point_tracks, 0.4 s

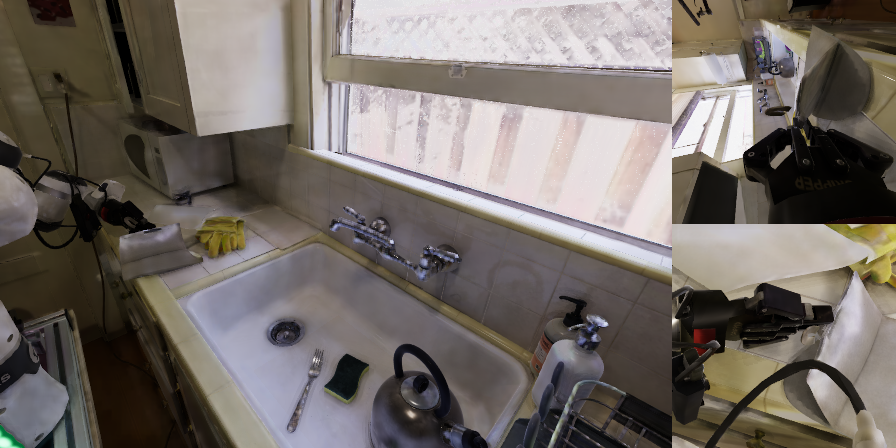R -561 14 981, 91 36 -20, -17 77 62, 9. Camera 559, 2 -88 -47
0: (119.6, 214.7, 1.005)
1: (149.7, 225.0, 0.972)
2: (151.5, 232.2, 0.990)

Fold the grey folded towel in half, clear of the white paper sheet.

0: (119.3, 212.1, 1.006)
1: (148.7, 221.1, 0.969)
2: (151.6, 233.4, 1.001)
